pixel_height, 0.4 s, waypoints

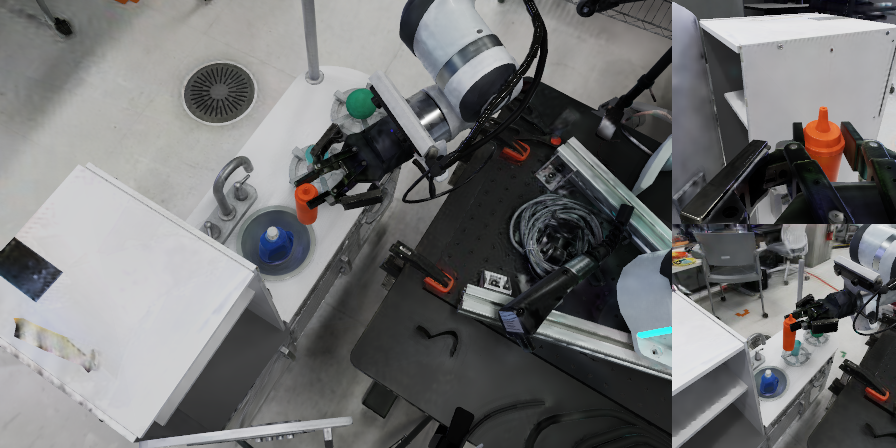R -40 743 325, -86 16 -49, -50 -1 87, 33. Camera 1081, 0 94 35, 100 0 0

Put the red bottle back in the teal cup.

R313137259502508497467
